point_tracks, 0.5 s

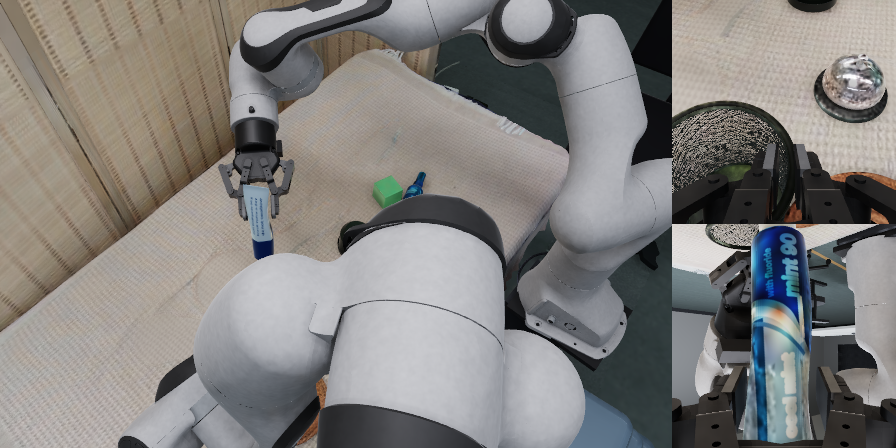R -135 -26 882, 9 96 -28, 100 -8 6, 40. L -136 228 914, 31 -18 93, 90 35 -24, 9. Camera 986, 1 -56 -83
0: (256.0, 146.5, 0.916)
1: (241.7, 210.3, 0.880)
2: (276.3, 207.8, 0.884)
10: (226.9, 380.6, 0.802)
11: (268.1, 353.0, 0.911)
12: (254.1, 346.4, 0.918)

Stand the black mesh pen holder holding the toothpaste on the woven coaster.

0: (256.3, 147.0, 0.916)
1: (253.6, 210.0, 0.882)
2: (265.3, 209.1, 0.883)
10: (192.9, 355.7, 0.795)
11: (236.3, 330.0, 0.904)
12: (226.8, 325.5, 0.909)
